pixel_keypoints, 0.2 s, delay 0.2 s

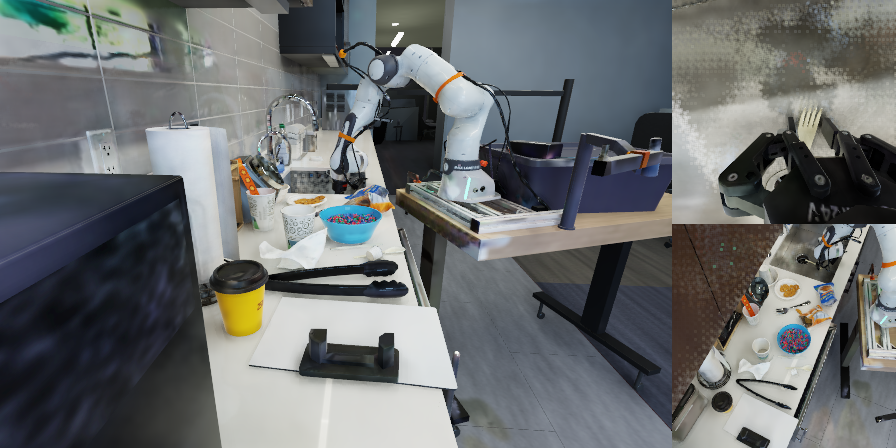R 1 -57 1732, -11 93 36, -26 32 -91, 40. Camera 380, 1 -94 -34

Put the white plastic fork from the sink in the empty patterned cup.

R503447499501481489500483510
